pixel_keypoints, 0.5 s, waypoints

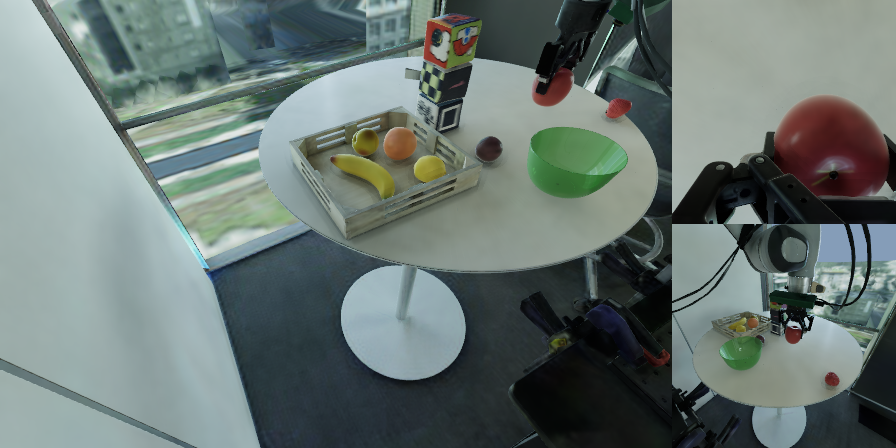R 473 -302 707, 5 70 71, -82 44 -37, 72. Camera 449, -7 -68 -73

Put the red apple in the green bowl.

R794221238761326269744340286
